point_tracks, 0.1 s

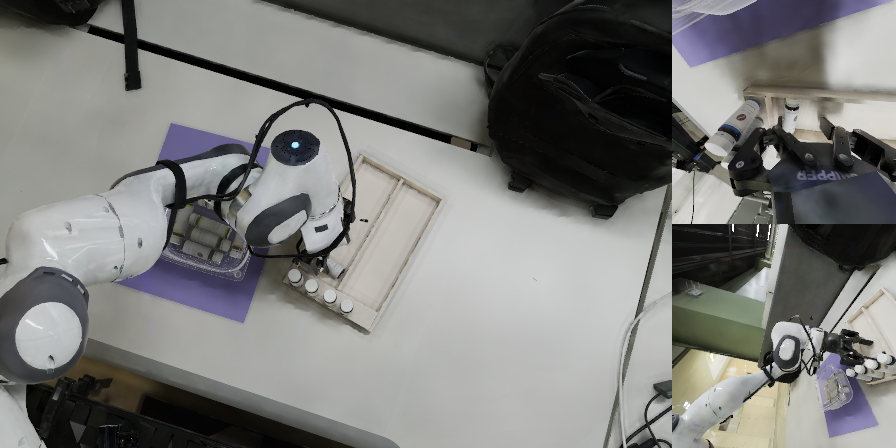R -5 54 1327, 15 48 86, 53 -78 34, 68. Camera 1334, -1 -19 -98
0: (322.2, 221.8, 1.223)
1: (320.3, 272.8, 1.311)
2: (345.6, 235.0, 1.342)

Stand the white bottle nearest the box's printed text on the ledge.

0: (322.5, 222.7, 1.222)
1: (321.2, 272.9, 1.311)
2: (345.6, 236.7, 1.339)
